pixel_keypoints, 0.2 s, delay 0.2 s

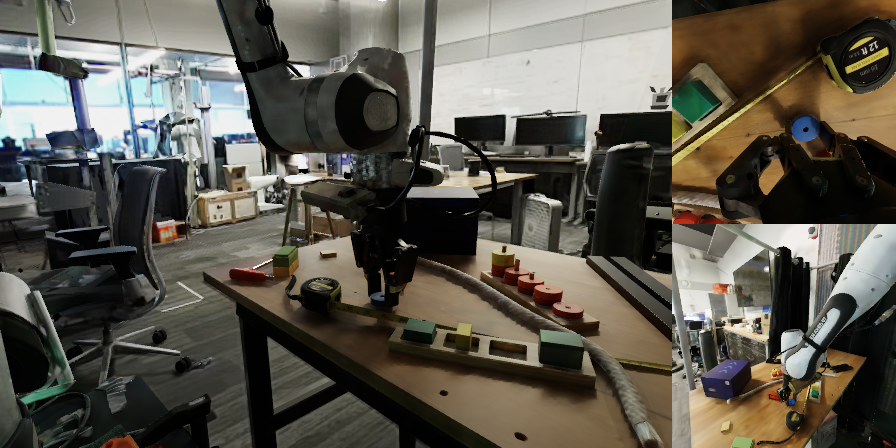R 71 108 627, 3 98 21, -50 -17 85, 36. Camera 257, -3 -98 -21

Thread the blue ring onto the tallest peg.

R583397503592516535582512483
